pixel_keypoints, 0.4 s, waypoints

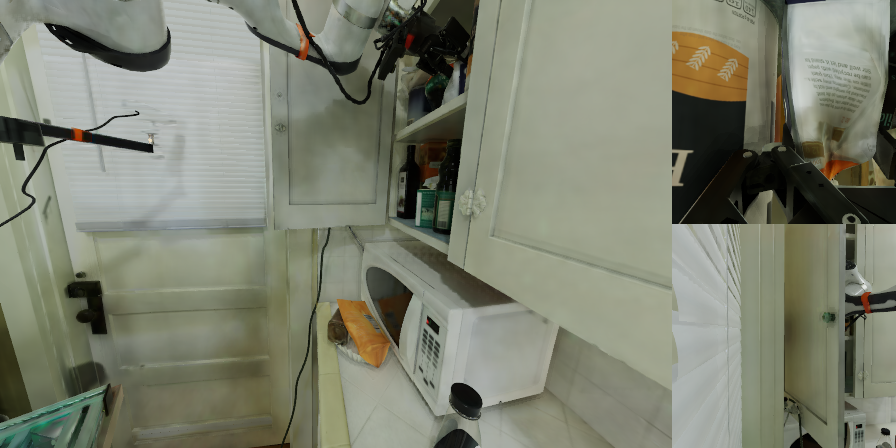R 303 -373 512, 85 50 14, -6 -17 98, 55. Camera 484, 3 -98 -19

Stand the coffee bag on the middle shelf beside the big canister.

R582224504626266552617277474
